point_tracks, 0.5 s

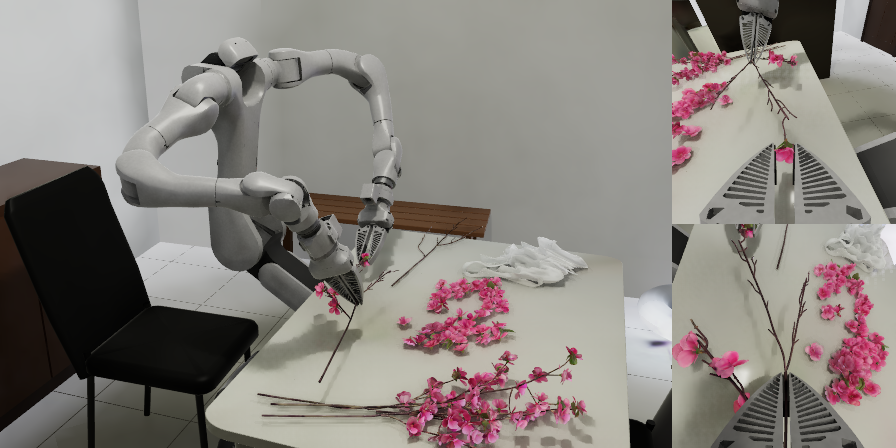R 52 180 1676, 46 71 54, 87 -24 -42, 5. L 83 99 1961, -22 83 -51, -91 1 42, 23. Camera 831, 0 -94 -34
0: (334.9, 265.4, 1.611)
1: (353.3, 300.2, 1.681)
2: (362.4, 298.1, 1.671)
10: (373.9, 223.7, 2.022)
11: (358.5, 259.1, 1.970)
12: (372.7, 259.2, 1.952)

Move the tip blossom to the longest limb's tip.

0: (335.0, 265.4, 1.611)
1: (353.5, 300.2, 1.680)
2: (362.3, 298.2, 1.671)
10: (373.6, 223.8, 2.014)
11: (358.1, 259.4, 1.963)
12: (372.0, 259.6, 1.945)
